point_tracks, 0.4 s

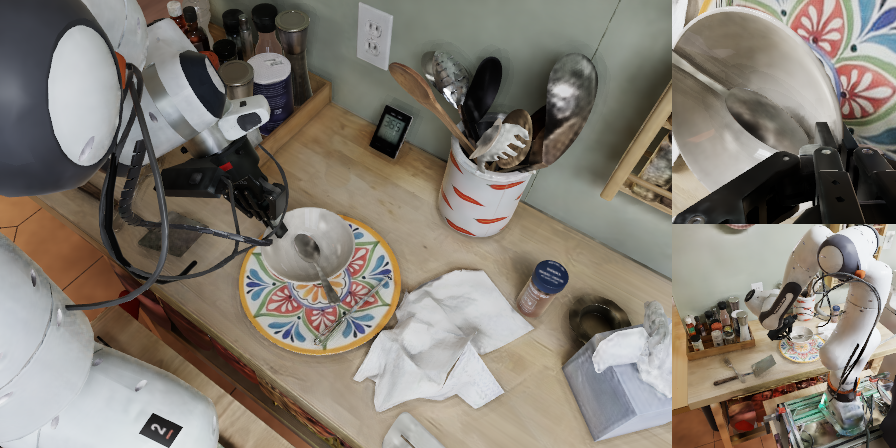R -94 7 879, 44 74 51, -72 -5 69, 6. Camera 821, 1 -57 -82
0: (237.5, 168.8, 0.818)
1: (282.6, 229.0, 0.870)
2: (271.9, 228.1, 0.888)

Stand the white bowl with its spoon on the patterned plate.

0: (253.6, 191.2, 0.824)
1: (297.8, 247.0, 0.882)
2: (289.3, 246.1, 0.896)
